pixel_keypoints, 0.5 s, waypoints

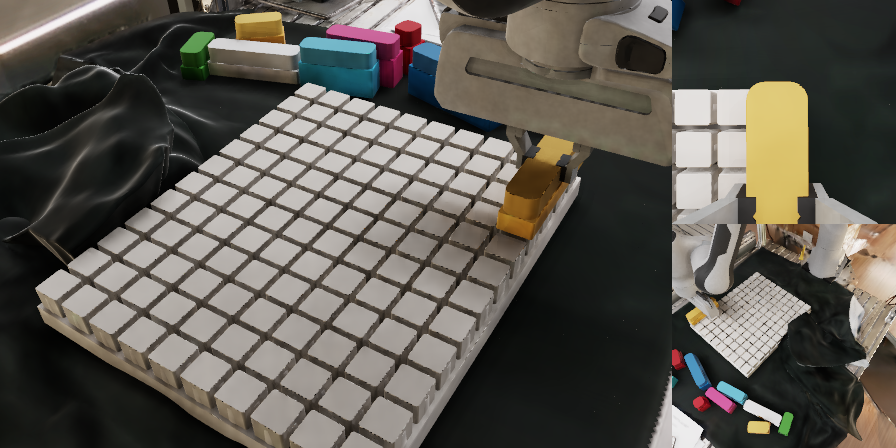R 179 -52 576, 7 76 64, 83 31 -46, 19. Camera 425, -6 -76 -65

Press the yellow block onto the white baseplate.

R731229518698417509720427525
